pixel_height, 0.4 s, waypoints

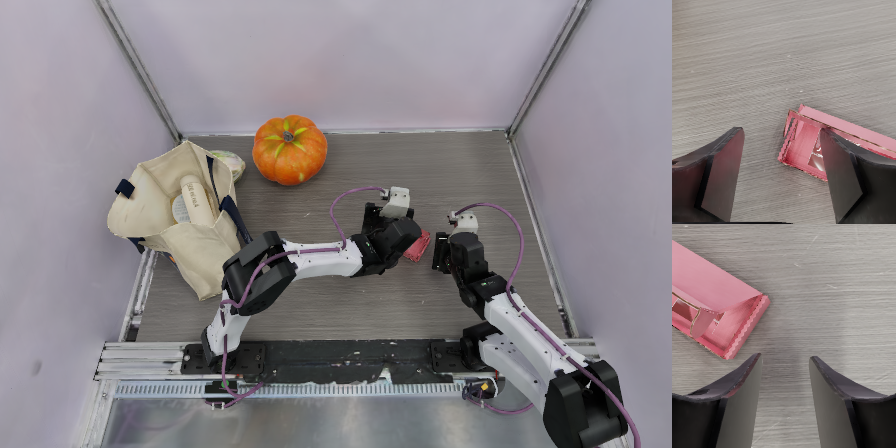R 273 886 422, 1 58 81, 100 0 -1, 39. L 115 846 501, 13 37 92, 99 4 -15, 65. Camera 962, -2 87 50, 100 2 0

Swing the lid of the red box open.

R446251077502501500501 L385218124501499498499
